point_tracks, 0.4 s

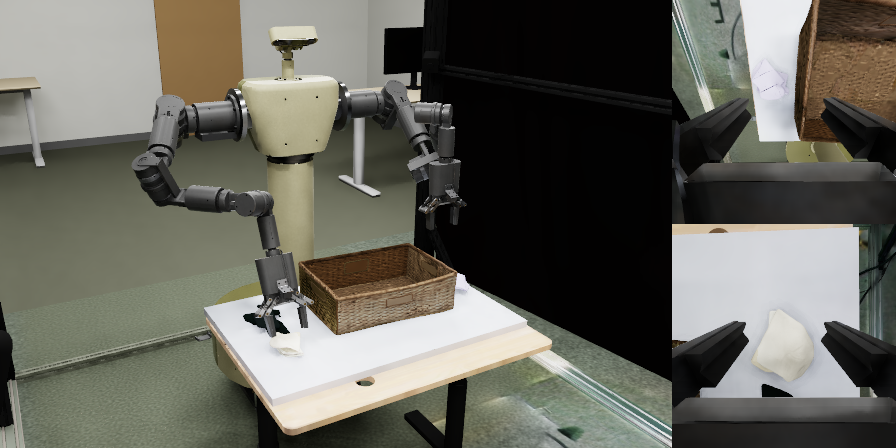R -120 277 1617, 20 98 0, -89 18 -42, 76. L 321 7 1916, 1 94 34, -88 17 -44, 75. Camera 874, 0 -94 -34
0: (279.8, 286.4, 1.617)
1: (306.2, 327.6, 1.637)
2: (271.8, 337.2, 1.597)
10: (443.8, 188.4, 1.876)
11: (429.0, 229.0, 1.895)
12: (454.5, 223.8, 1.937)

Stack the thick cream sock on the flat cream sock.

0: (278.3, 277.4, 1.612)
1: (305.0, 318.7, 1.633)
2: (269.9, 328.3, 1.592)
10: (443.8, 188.3, 1.876)
11: (428.7, 229.1, 1.895)
12: (454.8, 223.7, 1.938)
